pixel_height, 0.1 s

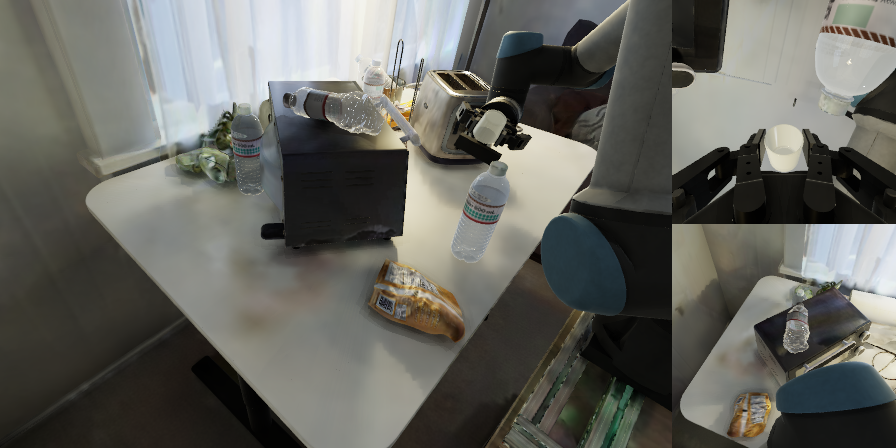R 257 238 553, -48 -20 -86, 83 23 -51, 37. Camera 476, 4 62 78, 100 -6 0

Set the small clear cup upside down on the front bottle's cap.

R504147225465501495499
